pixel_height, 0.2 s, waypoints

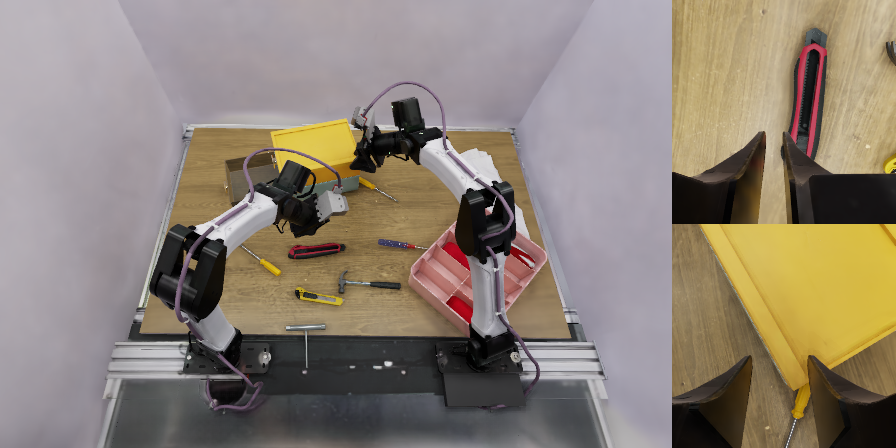R 58 798 659, -84 48 25, 25 -6 97, 44. L -53 868 474, 53 82 19, 23 8 -97, 12. Camera 961, 1 87 49, 100 -1 0

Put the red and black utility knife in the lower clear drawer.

R356154176498506498499 L315232087496504503540
